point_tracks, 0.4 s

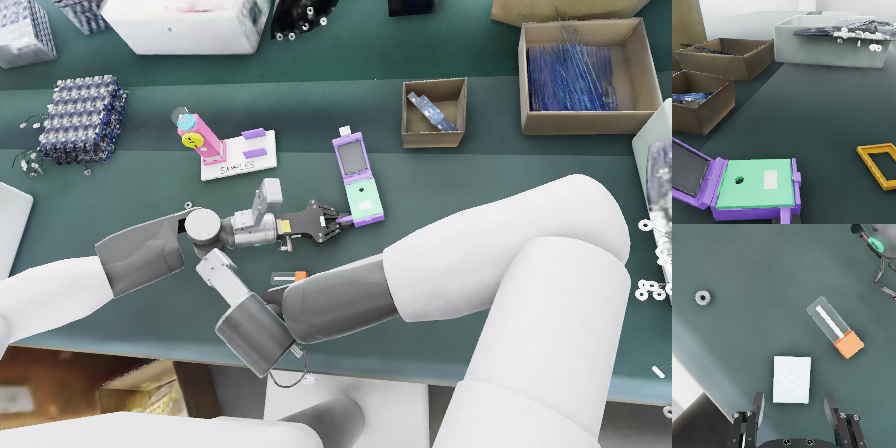R -83 166 692, 4 19 98, 70 -71 11, 57. L 15 -7 779, 95 -10 29, 20 91 -37, 10. Camera 737, -18 -33 -92
0: (276.5, 322.4, 0.575)
1: (273.3, 334.6, 0.688)
2: (304.6, 302.3, 0.697)
10: (283.7, 226.5, 0.745)
11: (345.3, 227.2, 0.774)
12: (342.1, 213.6, 0.785)

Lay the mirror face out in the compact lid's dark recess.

0: (277.9, 322.9, 0.585)
1: (274.5, 335.1, 0.698)
2: (305.5, 303.1, 0.707)
10: (283.6, 226.3, 0.745)
11: (344.7, 224.8, 0.776)
12: (342.6, 215.7, 0.783)
